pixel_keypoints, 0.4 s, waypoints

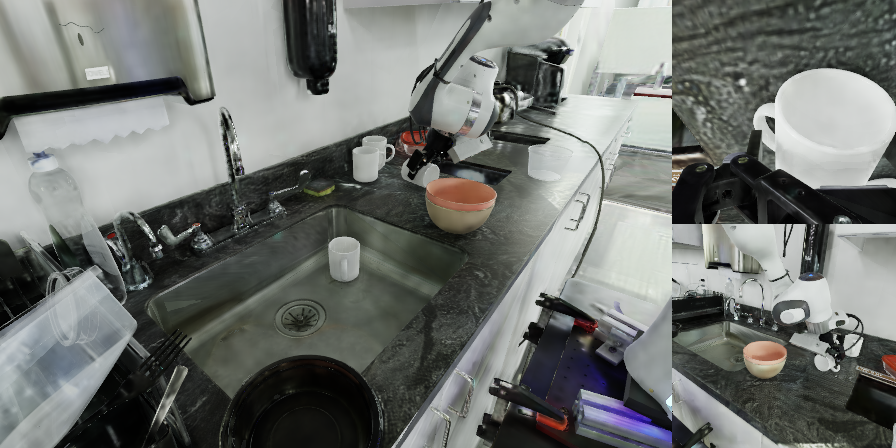R 248 -147 1041, -20 59 78, -80 36 -48, 87. Camera 570, -3 -87 -49

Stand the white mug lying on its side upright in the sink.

R602377500592420491577430509
